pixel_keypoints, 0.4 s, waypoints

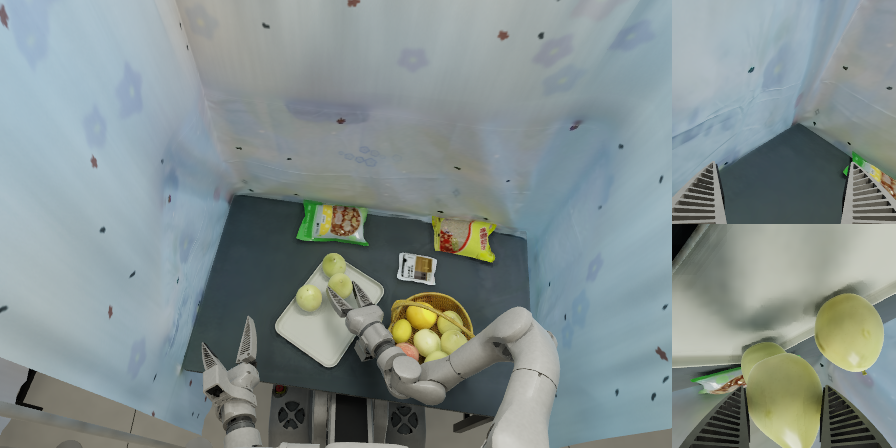R 17 188 1364, -43 -54 72, -89 12 -44, 72. L -264 269 1148, -27 -60 75, 86 -51 -9, 119. Camera 1374, 1 -48 -87

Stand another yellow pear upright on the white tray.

R524643512516597509493604512 L398725500415644500370683500
